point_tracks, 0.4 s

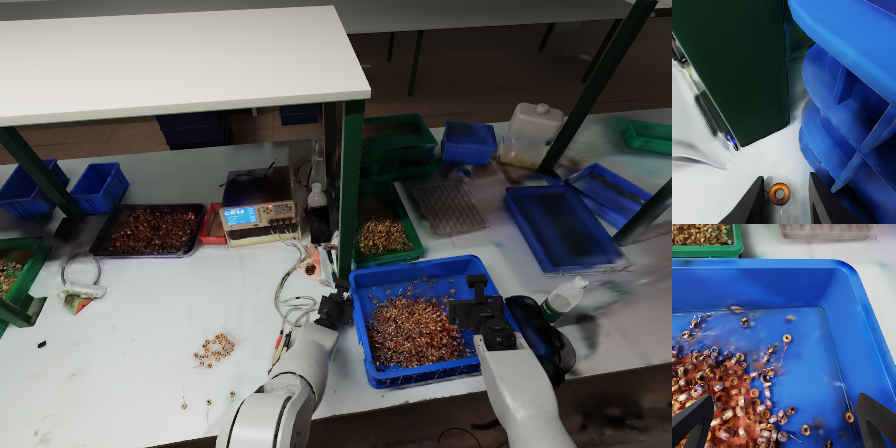R 361 211 906, 9 -18 98, 99 -10 -10, 89. L 24 236 1073, 29 -26 92, 93 31 -20, 26. Base. Camera 976, 0 -66 -75
0: (483.5, 321.6, 0.788)
1: (447.7, 302.6, 0.911)
2: (488.9, 299.6, 0.900)
10: (332.3, 316.4, 0.963)
11: (350.2, 299.7, 1.068)
12: (336.9, 294.5, 1.078)
base: (0.000, 0.000, 0.000)

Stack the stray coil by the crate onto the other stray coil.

0: (483.5, 321.6, 0.788)
1: (447.7, 302.6, 0.912)
2: (488.9, 299.6, 0.900)
10: (331.1, 316.4, 0.964)
11: (349.0, 299.5, 1.069)
12: (335.7, 294.5, 1.079)
base: (0.000, 0.000, -0.001)
